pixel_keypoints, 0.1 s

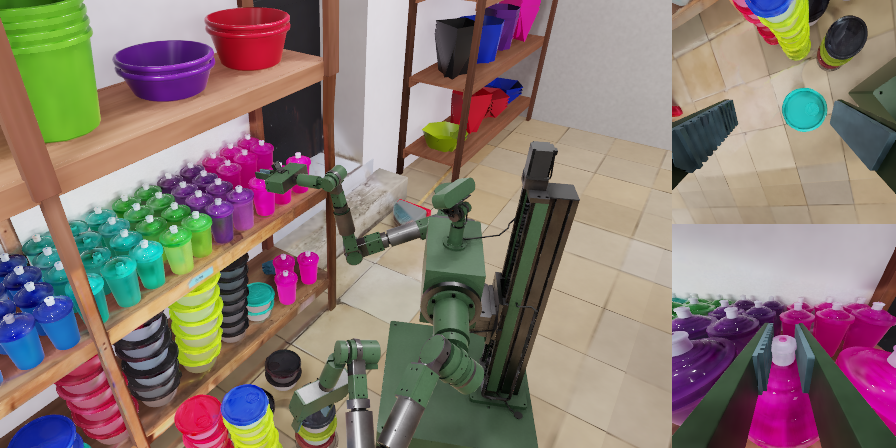R -268 -179 1813, -85 -17 49, 51 -49 71, 19. L -66 501 1305, -27 76 59, 78 -19 60, 86. Base. Head -33 28. Camera 1535, 0 -83 -56

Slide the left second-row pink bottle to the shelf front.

R453433500425428504428425496 L487751500490778498459802502 B500500500 E500500
